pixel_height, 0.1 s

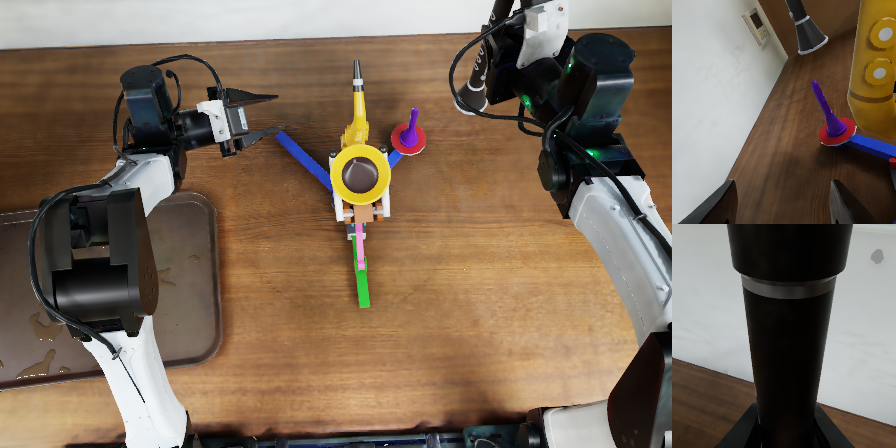R 205 575 488, -33 20 92, 94 -4 34, 22. L -95 721 457, 96 8 28, 22 45 -87, 44. Camera 890, 0 93 36, 100 0 0

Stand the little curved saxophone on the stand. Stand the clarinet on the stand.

R471029311497504501486 L274114170500500500499
